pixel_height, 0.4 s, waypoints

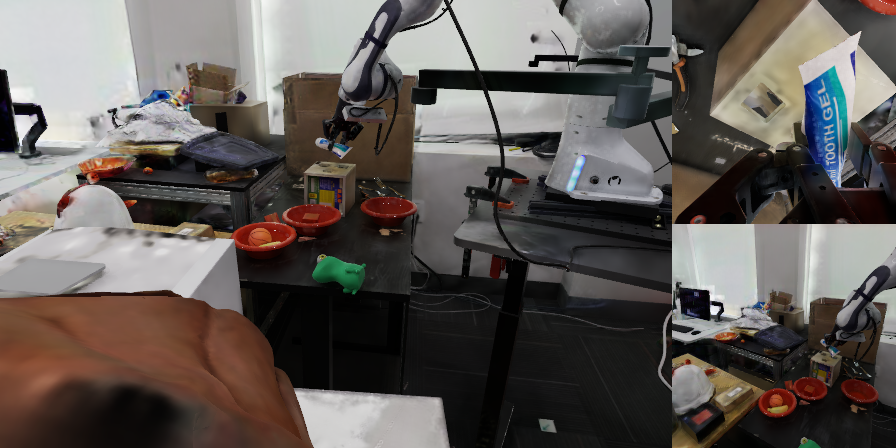R 1 342 1419, -27 93 25, -88 -14 -45, 34. Camera 558, 0 39 92, 100 0 0

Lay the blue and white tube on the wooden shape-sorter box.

R334153195500499500466
